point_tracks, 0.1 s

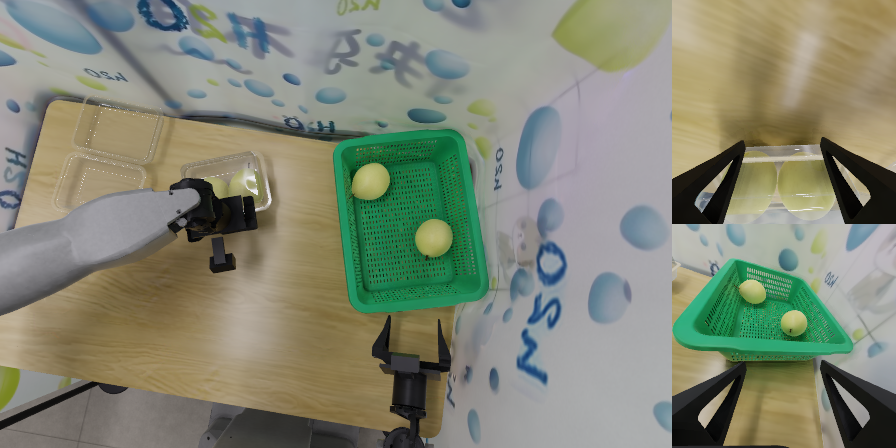R 146 189 717, 16 -86 48, 96 1 -29, 89. L -226 -1 804, -1 14 99, -98 18 -3, 90. Camera 842, 0 -14 -99
0: (409.5, 392.7, 0.659)
1: (384.7, 321.7, 0.733)
2: (443.7, 326.7, 0.701)
10: (211.2, 213.7, 0.685)
11: (203.3, 227.9, 0.802)
12: (254.9, 218.8, 0.806)

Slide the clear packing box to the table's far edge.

10: (207.6, 196.1, 0.689)
11: (200.4, 212.3, 0.807)
12: (251.8, 203.1, 0.810)
